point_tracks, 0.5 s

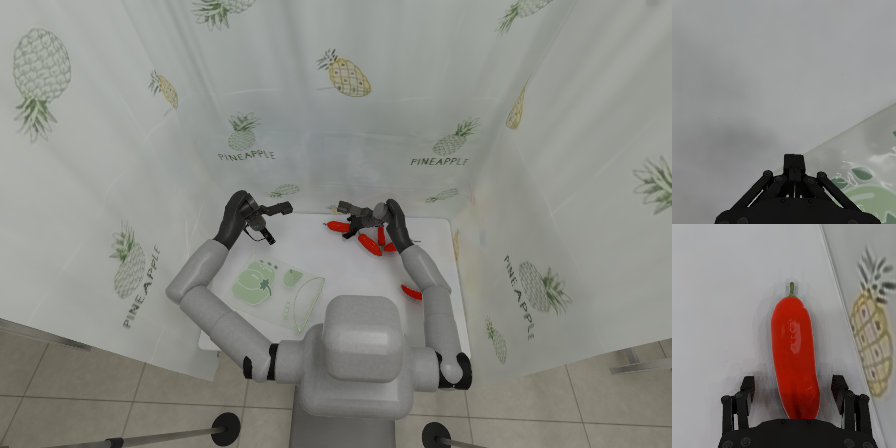R 48 15 1391, -52 20 83, 27 -88 38, 72. L -254 71 1286, 19 49 85, 55 66 -51, 0. Camera 1236, 1 -51 -86
0: (363.4, 221.9, 1.291)
1: (344.3, 237.1, 1.373)
2: (349.7, 218.2, 1.408)
10: (261.3, 227.1, 1.184)
11: (273.9, 243.4, 1.281)
12: (271.7, 239.9, 1.291)

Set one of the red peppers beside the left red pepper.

0: (363.0, 222.0, 1.295)
1: (345.6, 232.0, 1.386)
2: (348.2, 223.3, 1.403)
10: (261.3, 227.2, 1.184)
11: (273.9, 243.4, 1.281)
12: (271.7, 239.9, 1.291)
